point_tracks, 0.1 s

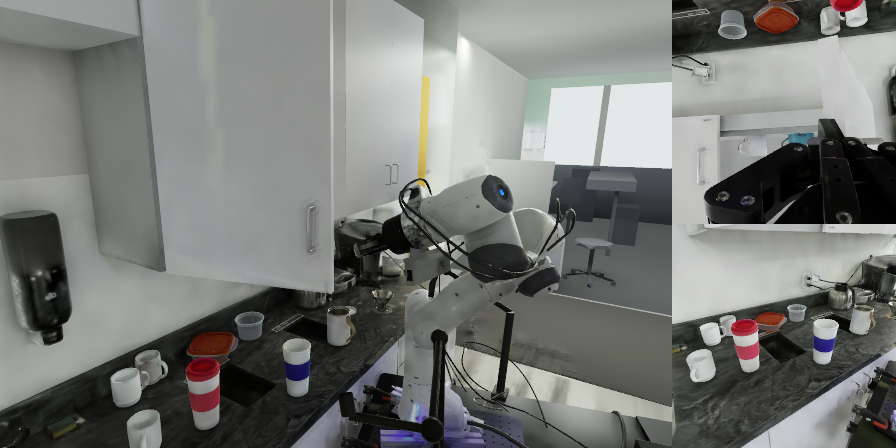R 39 65 876, -66 34 67, -68 12 -73, 0. Camera 817, 0 -98 -22
0: (395.4, 236.4, 0.796)
1: (356.8, 253.1, 0.884)
2: (350.9, 254.7, 0.869)

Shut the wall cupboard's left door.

0: (364.7, 254.1, 0.764)
1: (333.0, 268.8, 0.860)
2: (325.8, 270.8, 0.847)
